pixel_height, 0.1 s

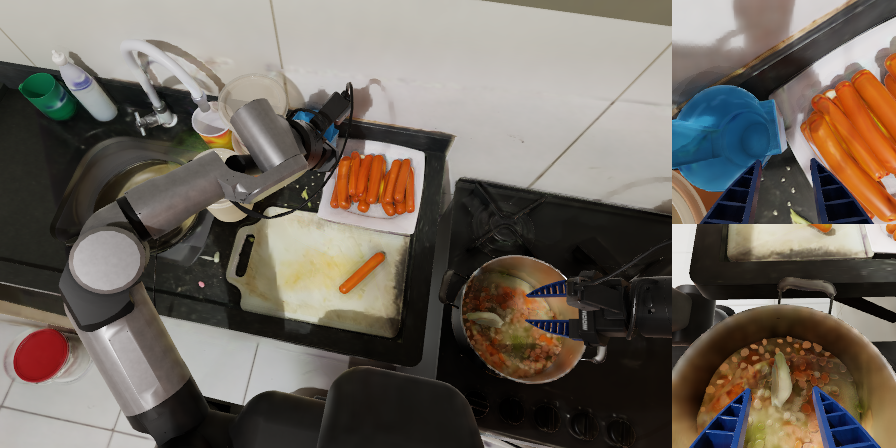R 365 756 129, -63 76 12, 19 0 98, 43. L -23 745 468, 27 81 51, 77 14 -63, 34. Camera 1026, 0 93 36, 100 0 0

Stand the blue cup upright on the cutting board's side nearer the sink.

R535309269500500500501 L325143271500500500501
